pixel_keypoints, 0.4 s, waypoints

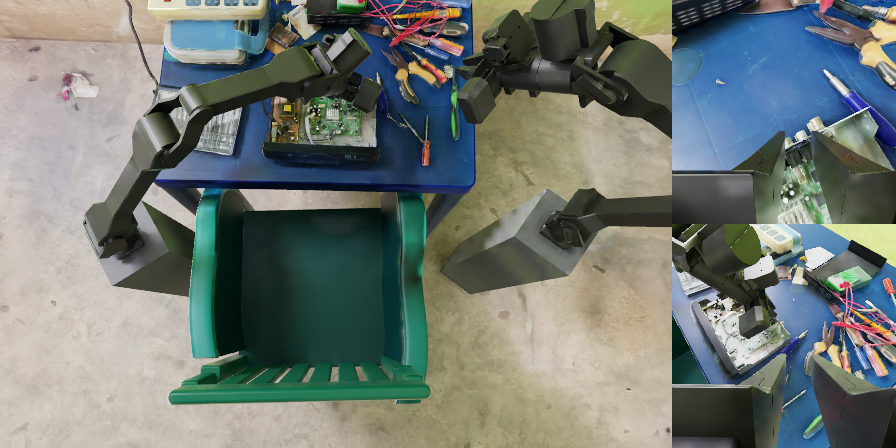R 216 -261 691, -57 -33 75, 64 -75 16, 17. L 21 -317 922, 29 -31 90, 88 47 -12, 17. Camera 897, -1 -22 -98

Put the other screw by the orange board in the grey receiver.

R695272500621278499636253501 L478250549499244539481239539
